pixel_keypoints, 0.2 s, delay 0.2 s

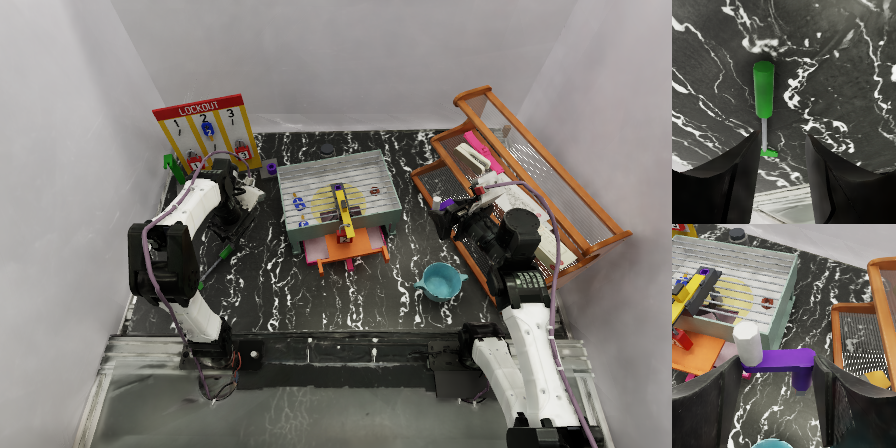R 242 -38 822, -45 -67 59, 89 -40 23, 57. L -289 44 1012, 1 43 90, 86 45 -22, 36. Camera 962, -2 -51 -86

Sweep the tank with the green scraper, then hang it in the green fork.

R645531500602480506615470494 L377491516398528511386515513
